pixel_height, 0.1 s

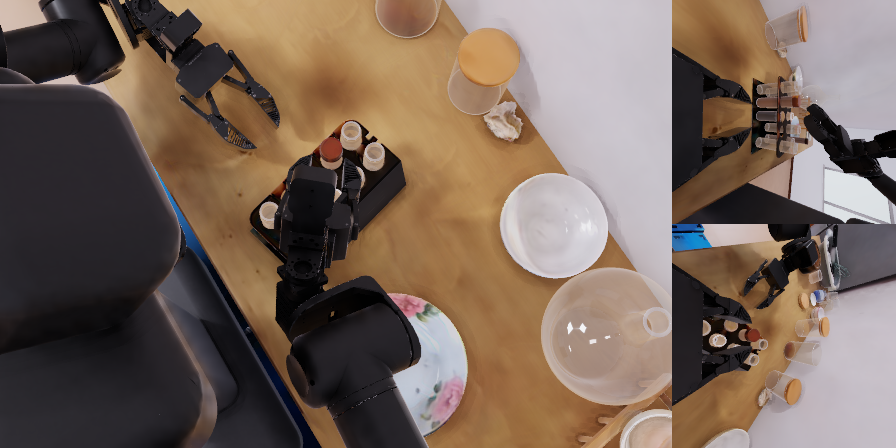R -12 1051 316, 10 57 81, 99 0 -13, 42. L -107 1153 398, 69 27 -67, -70 0 -72, 42. Camera 1203, 0 97 22, 100 0 0

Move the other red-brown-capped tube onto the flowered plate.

R329157138500500500501 L262134050500500500499
